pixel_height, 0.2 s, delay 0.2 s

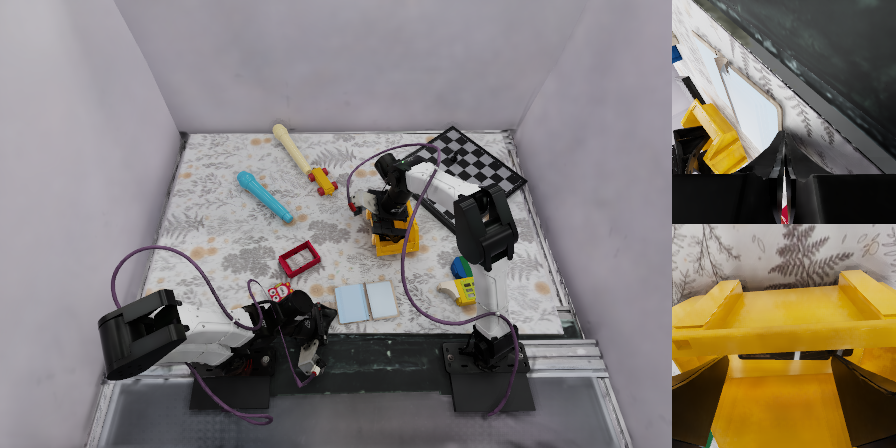R 154 919 563, -25 97 -3, -7 1 100, 92. L -13 942 306, 73 67 12, -66 74 -10, 0. Camera 953, 0 85 53, 100 1 0

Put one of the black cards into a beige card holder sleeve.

R390225031500500500501 L333316009499500501500
